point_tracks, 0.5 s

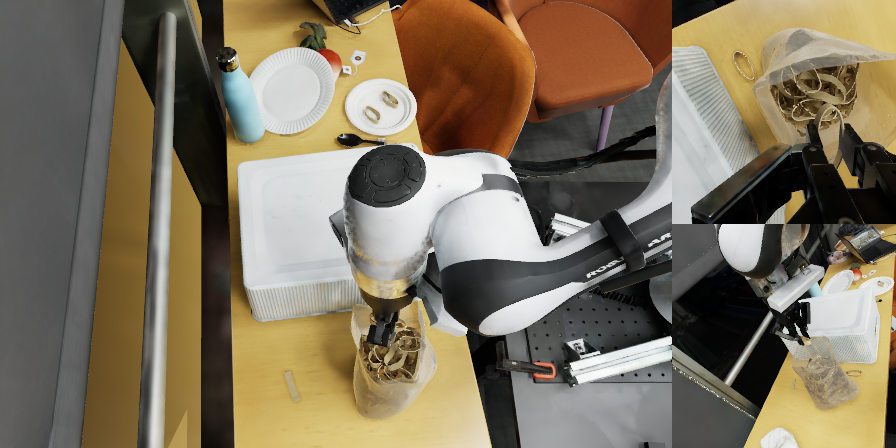R 76 139 752, 9 54 84, -26 82 -50, 21. Camera 1009, 0 -45 -89
0: (388.1, 283.9, 0.651)
1: (391.8, 307.6, 0.762)
2: (385.6, 333.9, 0.742)

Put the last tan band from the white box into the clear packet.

0: (399.1, 311.6, 0.670)
1: (399.9, 339.7, 0.774)
2: (397.5, 352.4, 0.764)
